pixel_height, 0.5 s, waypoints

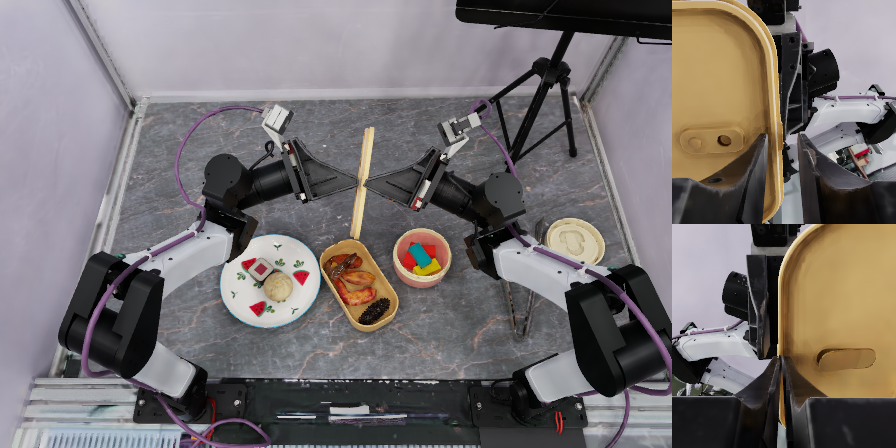R 40 669 460, -89 -24 39, 1 84 54, 3. L 4 664 462, 95 -19 24, -2 -83 -55, 21. Camera 969, -3 87 49, 100 3 0

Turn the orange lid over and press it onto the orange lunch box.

R377184299500498498497 L323179301498500501501
